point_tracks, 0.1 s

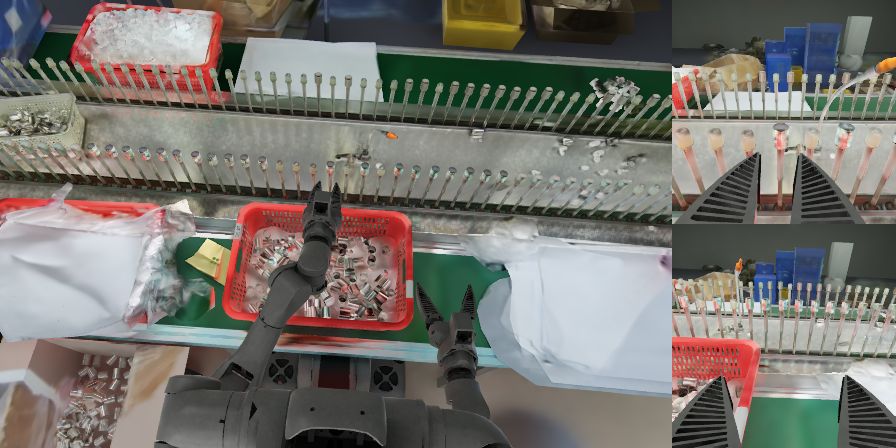R 272 163 1097, 4 -65 76, 100 4 -3, 119. L -24 -104 1229, 8 -63 77, 99 10 -2, 37. Camera 1338, 2 -44 -90
0: (451.1, 327.7, 1.006)
1: (416.0, 287.4, 1.099)
2: (471.2, 289.5, 1.095)
10: (323.0, 213.2, 1.137)
11: (337.6, 188.2, 1.229)
12: (317.5, 186.2, 1.230)

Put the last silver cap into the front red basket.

10: (326.0, 206.0, 1.131)
11: (339.4, 179.7, 1.220)
12: (318.7, 178.3, 1.220)
